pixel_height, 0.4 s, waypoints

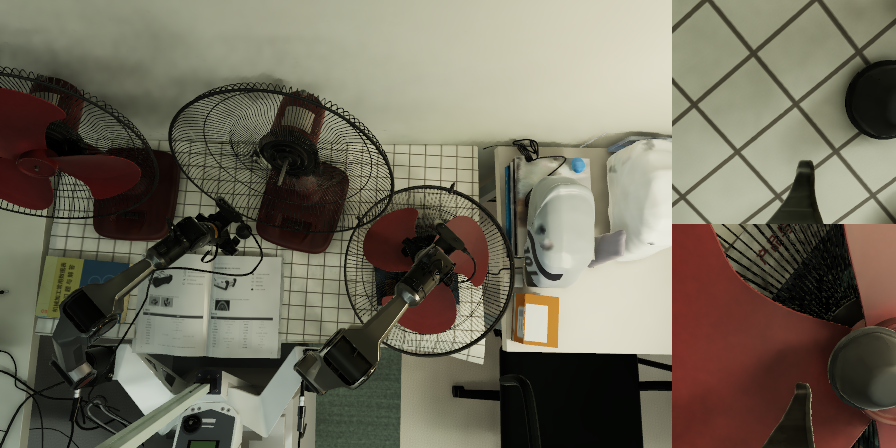R 224 1066 70, 10 99 10, 71 0 -70, 70. L -306 1164 148, 12 99 12, 72 0 -69, 62. Camera 1213, 0 99 15, 100 0 0

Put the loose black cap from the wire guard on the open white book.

R424259125497501503501 L242231021501505500499
